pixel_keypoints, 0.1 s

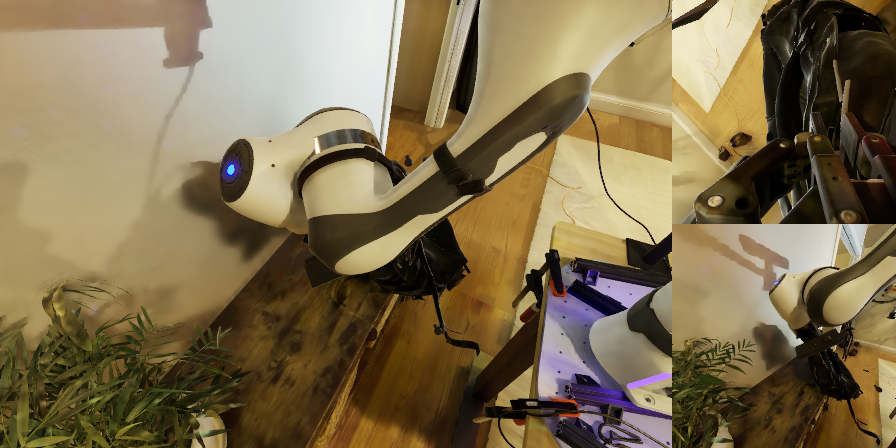R 71 19 624, 52 22 83, -82 42 40, 18. Camera 782, 0 -66 -76

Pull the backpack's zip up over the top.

R517515484549505501529518504
